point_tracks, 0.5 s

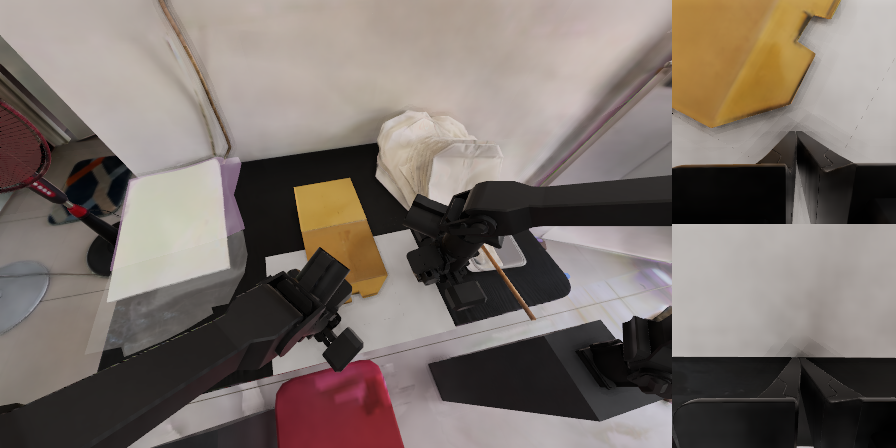R 228 114 546, 5 56 83, -22 -80 56, 0. L -19 188 495, 25 33 91, 67 61 -41, 0. Camera 530, 1 -56 -83
0: (455.9, 249.3, 0.447)
1: (438.5, 278.4, 0.541)
2: (434.5, 270.4, 0.552)
10: (304.9, 316.6, 0.385)
11: (329.8, 319.3, 0.490)
12: (323.4, 311.8, 0.499)

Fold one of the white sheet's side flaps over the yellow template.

0: (474.1, 240.1, 0.431)
1: (442.0, 274.3, 0.519)
2: (437.8, 266.0, 0.530)
